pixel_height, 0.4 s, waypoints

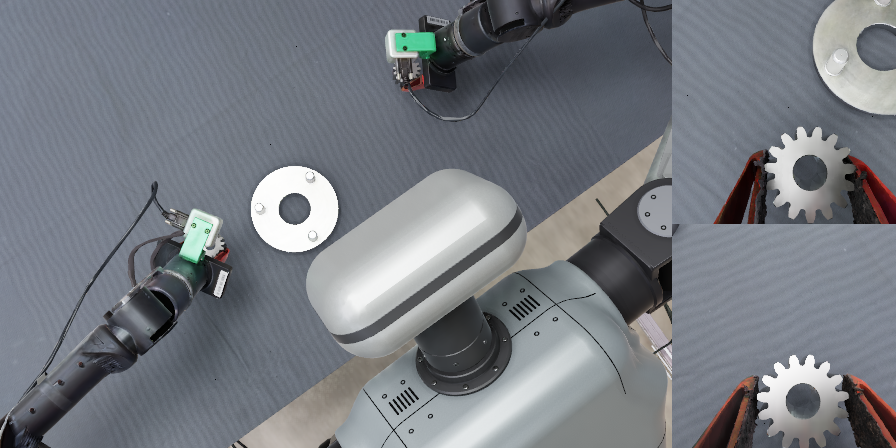R 112 1220 434, -55 83 -5, -6 1 100, 42. L -185 1218 162, 22 83 51, 92 0 -39, 42. Camera 1301, 0 99 16, 100 0 0

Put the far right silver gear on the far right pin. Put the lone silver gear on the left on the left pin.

R408070085501500501458 L228229072501512500458
